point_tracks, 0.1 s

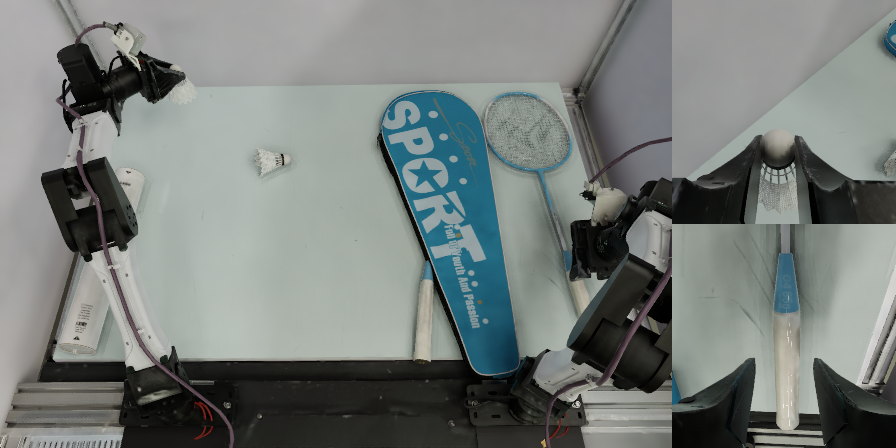R 470 91 957, -1 20 98, 100 -4 2, 46. L -335 -319 1065, 70 -57 42, 71 63 -33, 23. Camera 947, -2 -51 -86
0: (622.7, 264.7, 0.839)
1: (569.5, 273.2, 0.956)
2: (604.4, 271.7, 0.958)
10: (124.5, 97.7, 1.014)
11: (181.3, 76.2, 1.058)
12: (168.9, 65.4, 1.072)

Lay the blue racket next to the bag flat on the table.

0: (621.9, 265.7, 0.848)
1: (569.4, 274.1, 0.965)
2: (604.0, 272.8, 0.966)
10: (124.5, 97.8, 1.014)
11: (179.7, 74.9, 1.060)
12: (170.5, 66.9, 1.070)
